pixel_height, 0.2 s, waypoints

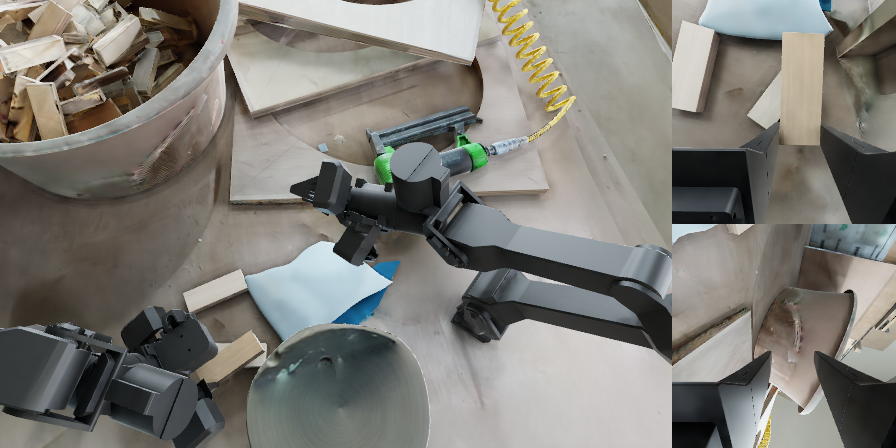R -35 562 285, -91 30 30, -36 -92 -17, 39. L -173 645 42, 36 92 11, 59 -14 -80, 30. Camera 715, 2 92 39, 100 -2 0

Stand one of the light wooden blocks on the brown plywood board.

R304193153500500500501 L214364075499497497490
